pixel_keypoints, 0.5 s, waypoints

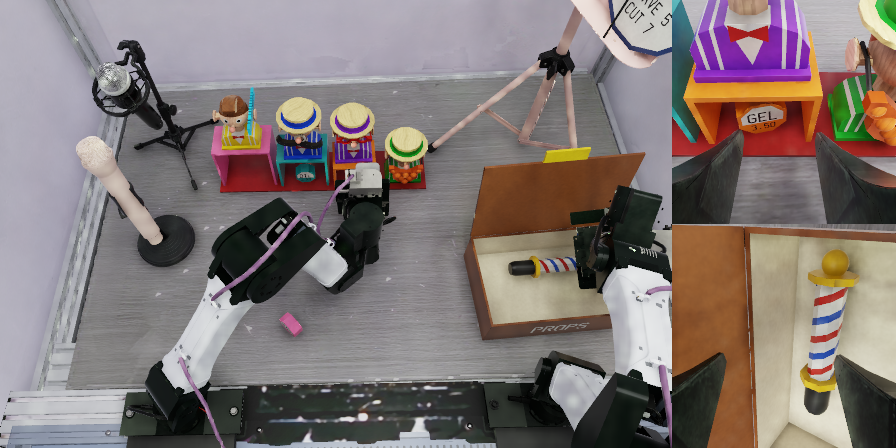R 431 35 933, 37 -9 92, 14 99 4, 77. L 53 -84 1087, 1 -84 54, 100 -2 -6, 50. Camera 957, -4 -49 -87

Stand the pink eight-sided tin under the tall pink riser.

R748544500741487500747572500 L465599351509552386478531394
